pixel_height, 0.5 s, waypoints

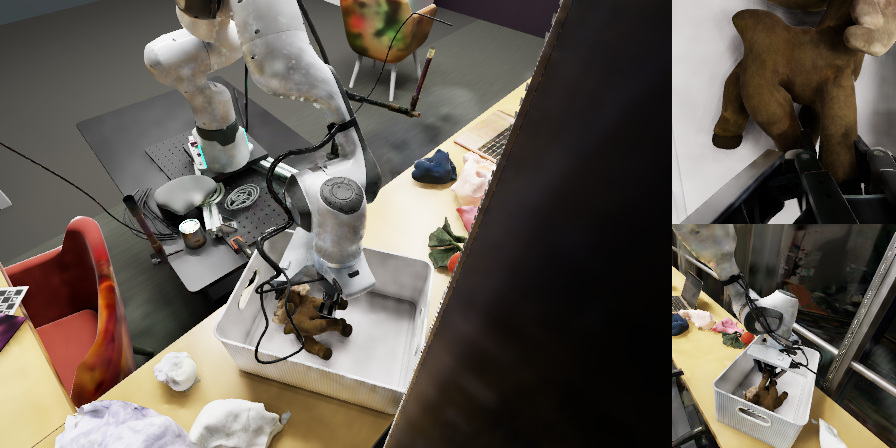R -8 748 431, -5 100 0, 27 1 96, 27. Camera 827, 0 74 67, 100 0 0

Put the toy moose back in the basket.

R334309073499500495473
